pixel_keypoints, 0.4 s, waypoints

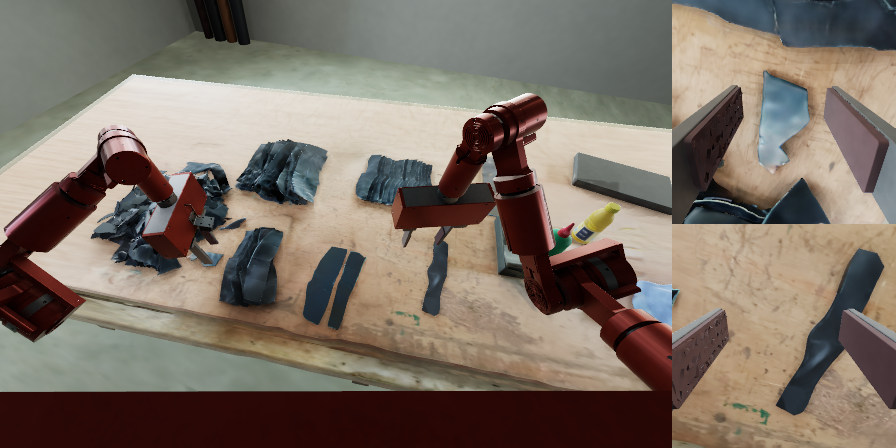R 189 35 640, -1 50 86, 100 -6 4, 68. L -297 62 683, 13 62 77, 2 78 -63, 48. Base. Head 0 52. Camera 616, 0 -63 -78

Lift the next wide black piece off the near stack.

R602480500564526500605522501 L361479448387547467382507465 B500500500 E500499
